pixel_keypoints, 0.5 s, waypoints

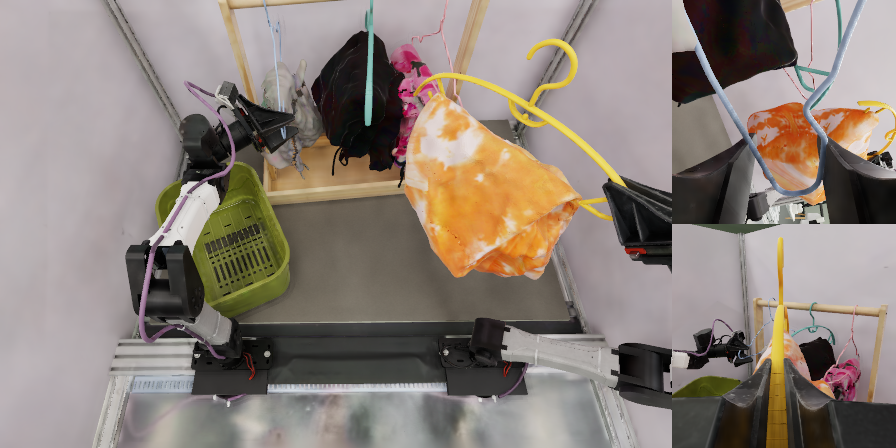R 347 -44 449, -57 -81 -14, 74 -58 33, 10. L -101 -217 799, 83 -54 14, 1 -24 -97, 51. Camera 973, -4 -49 -87

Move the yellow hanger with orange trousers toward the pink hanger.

R827562501781452503788439496 L404398479452349511453362461
